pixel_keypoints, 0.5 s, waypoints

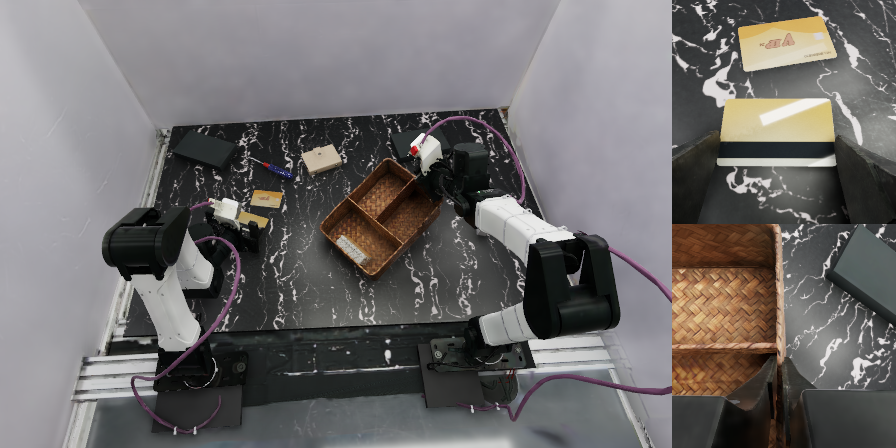R 208 -109 906, -47 -36 80, 69 -72 8, 5. L -243 2 992, 33 -64 69, 94 28 -19, 85. Camera 868, -1 -52 -86

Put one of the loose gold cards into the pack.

R618457500581439501585432500 L385542473425503476393488475
